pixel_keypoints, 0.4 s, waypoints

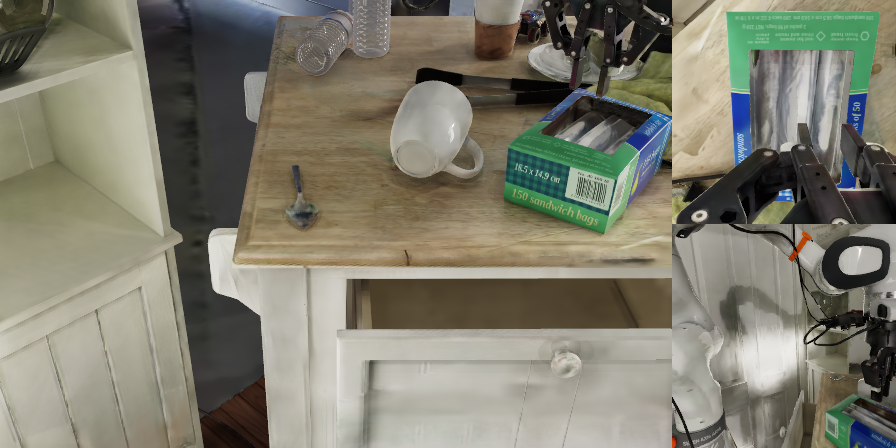R 294 -165 885, 0 84 54, -79 -33 51, 29. Camera 485, 0 -83 -55

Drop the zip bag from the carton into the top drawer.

R769225542771378540729360541
